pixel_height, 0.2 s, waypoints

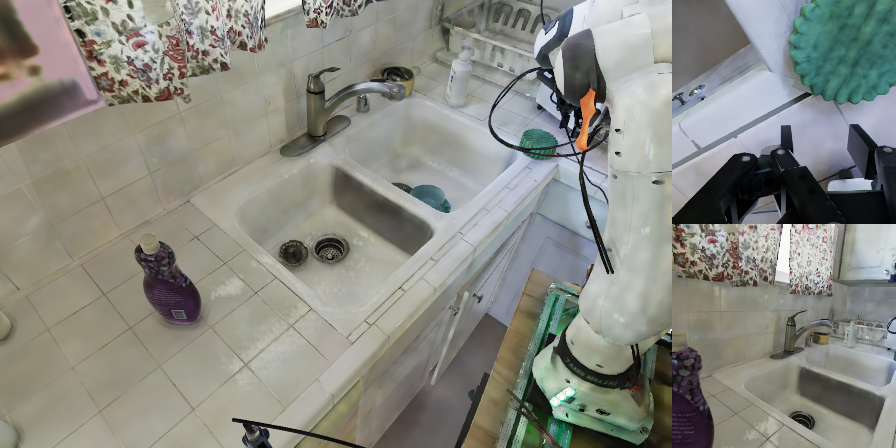R 636 682 992, 12 99 -1, -26 4 97, 45. Camera 761, 0 73 68, 100 0 0

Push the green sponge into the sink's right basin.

R570132071500500500499
